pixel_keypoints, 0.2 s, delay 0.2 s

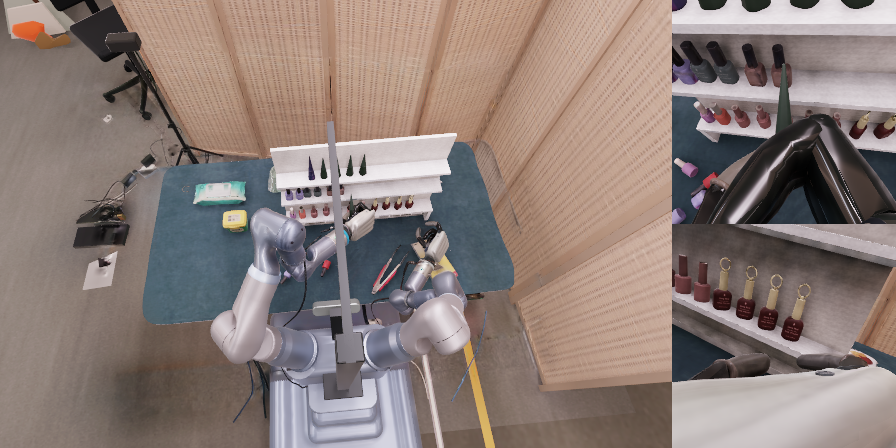R 324 10 1322, -49 -77 42, 84 -54 -2, 23, tips -11 94 115, -30 116 140, -36 77 107, -45 70 82, -59 66 70. L 53 -34 1157, -25 -32 91, 96 -18 20, 17, tips -1 93 111, 17 113 143, 21 79 91, 37 76 80, 50 77 62. Camera 1289, 0 -46 -89

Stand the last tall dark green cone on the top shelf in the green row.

R606543500580510500592498500t500500499i500499500l500500500 L559481477543444452538447455t500500500i500500500
